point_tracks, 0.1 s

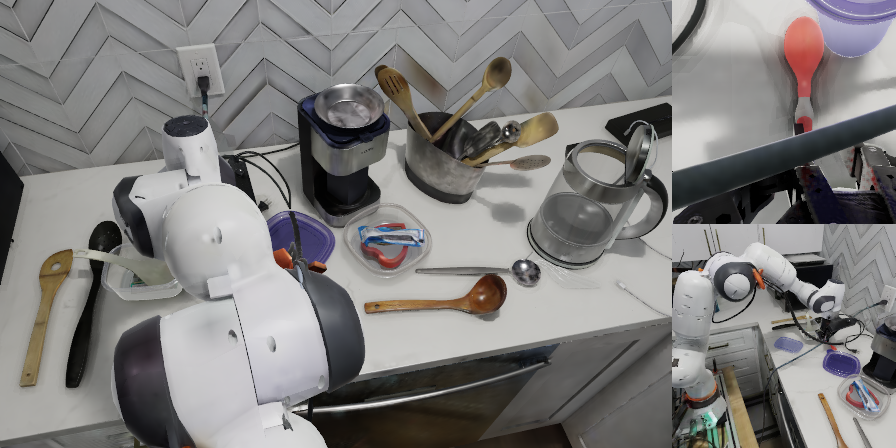R -269 54 1031, -9 62 78, 29 77 -57, 29. Camera 865, 0 -62 -78
0: (202.0, 213.9, 0.937)
1: (207.3, 240.6, 1.045)
2: (210.5, 259.2, 1.017)

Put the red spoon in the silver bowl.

0: (201.0, 213.6, 0.946)
1: (205.6, 239.3, 1.054)
2: (209.4, 258.0, 1.027)
